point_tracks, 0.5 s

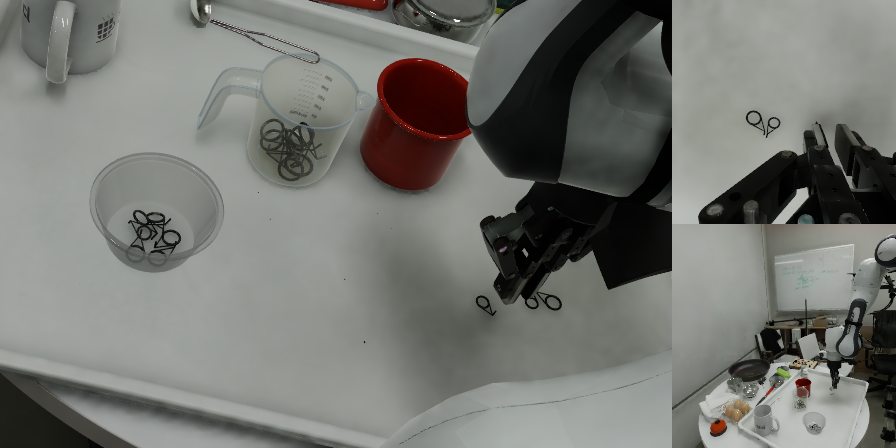R 141 45 859, -25 62 74, -87 18 -45, 15. Camera 705, 26 -59 -76
0: (583.2, 181.5, 0.770)
1: (536.0, 277.2, 0.867)
2: (499.8, 286.5, 0.851)

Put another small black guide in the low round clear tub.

0: (586.0, 182.2, 0.772)
1: (536.3, 273.3, 0.871)
2: (500.5, 283.4, 0.855)
